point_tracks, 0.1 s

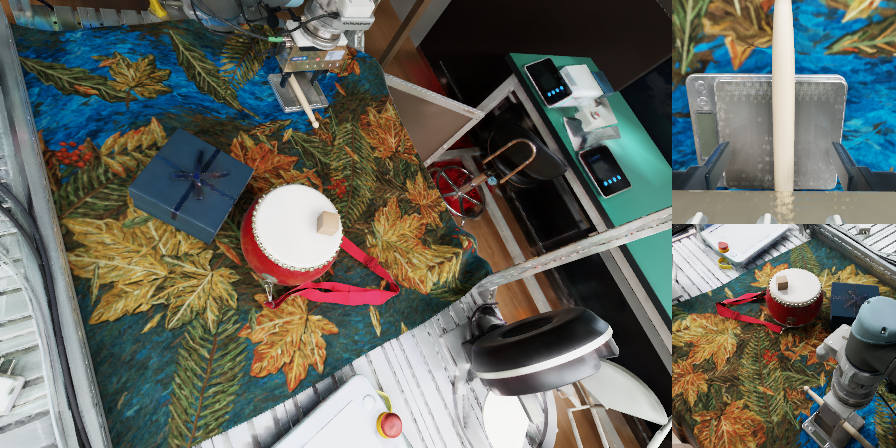R -91 -333 871, -40 39 83, -81 28 -52, 76. Camera 668, 40 -39 -83
0: (315.3, 41.5, 0.772)
1: (314.3, 80.7, 0.896)
2: (279.2, 84.0, 0.846)

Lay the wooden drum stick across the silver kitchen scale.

0: (319.8, 32.0, 0.751)
1: (318.9, 73.4, 0.876)
2: (281.6, 76.5, 0.824)
